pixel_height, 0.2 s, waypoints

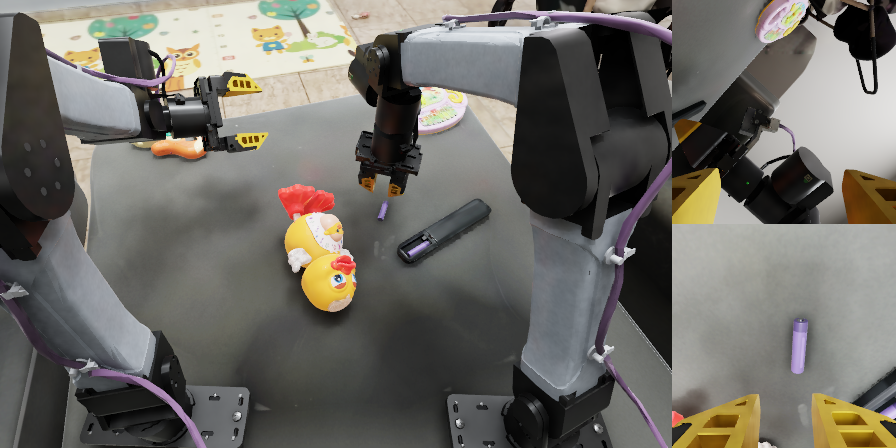R 91 481 423, 0 100 0, 96 0 -29, 22. L -117 380 487, 87 24 43, -13 -74 67, 59. Camera 551, 2 81 58, 100 -2 0

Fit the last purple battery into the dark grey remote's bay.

R379192060498496499501 L257113171500500500501
